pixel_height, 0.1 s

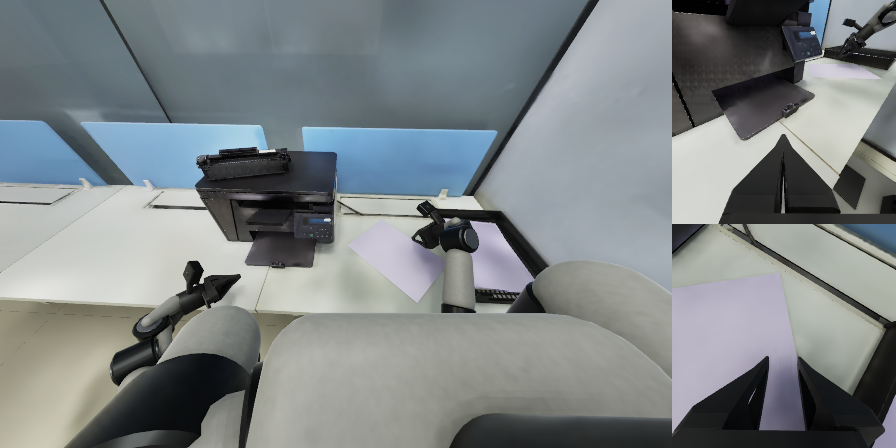R 299 517 445, -31 79 53, 85 -2 52, 34. L -291 506 275, 67 26 69, 72 -1 -70, 0. Base. Camera 574, 0 71 70, 100 0 0

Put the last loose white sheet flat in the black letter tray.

R414238040496486501501 L237278068 B500500500
